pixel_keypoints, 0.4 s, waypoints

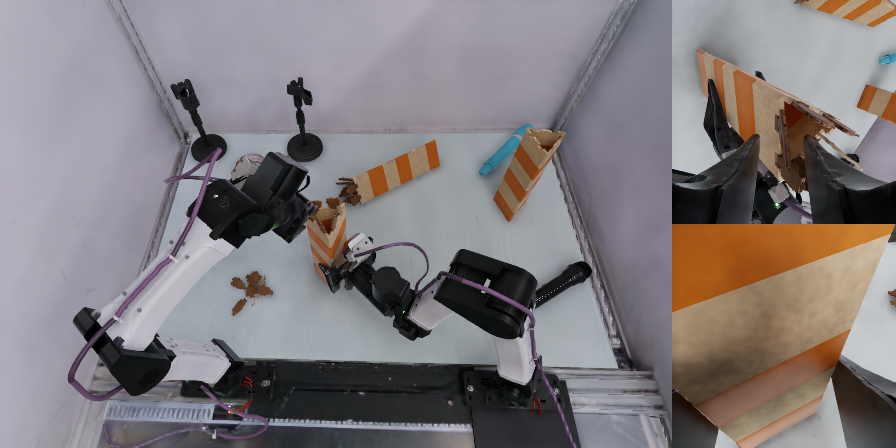R -3 75 979, -65 -60 46, 75 -58 32, 73. L -60 -15 804, 15 -13 98, 61 -77 -19, 31. Camera 963, -4 -53 -85

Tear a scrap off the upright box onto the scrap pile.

R535602507486569513513536509 L453500500472483504465495496
